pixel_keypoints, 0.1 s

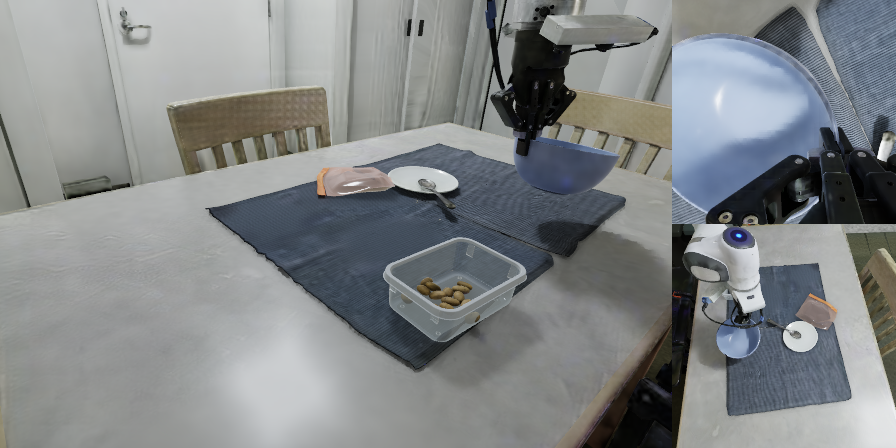R 291 -118 638, 3 92 39, -97 12 -21, 5. Camera 314, 5 -89 -46

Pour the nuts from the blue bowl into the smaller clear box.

R683311567683418576671422582
